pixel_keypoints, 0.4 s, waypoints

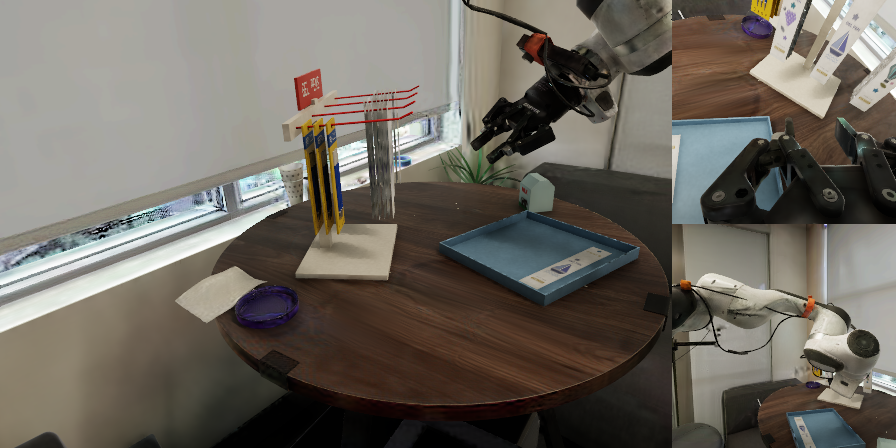R 264 -130 788, -76 63 16, -32 -58 75, 47. Camera 386, -9 -91 -39

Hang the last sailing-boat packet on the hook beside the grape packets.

R740334403721450425687428415
